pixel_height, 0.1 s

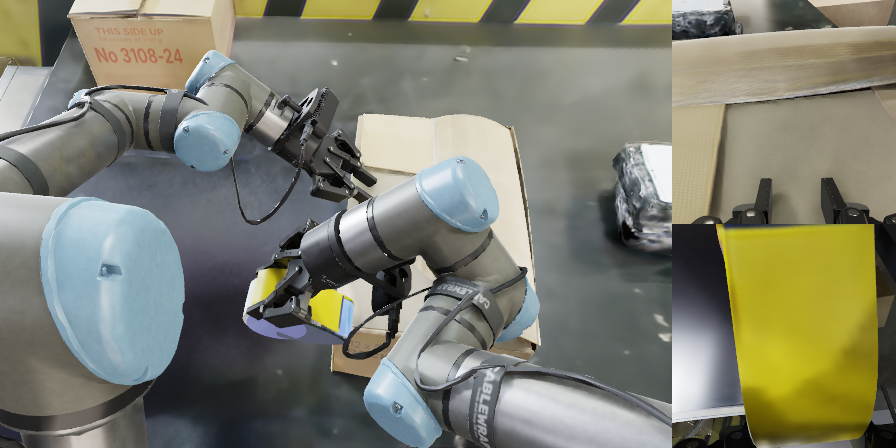R -77 607 338, -69 73 2, -11 -7 -99, 56. L 71 675 574, 80 57 -20, -24 0 -97, 36. Camera 855, 3 80 60, 100 -3 0

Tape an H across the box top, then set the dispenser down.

R254292246500500501460 L366189180500500500501
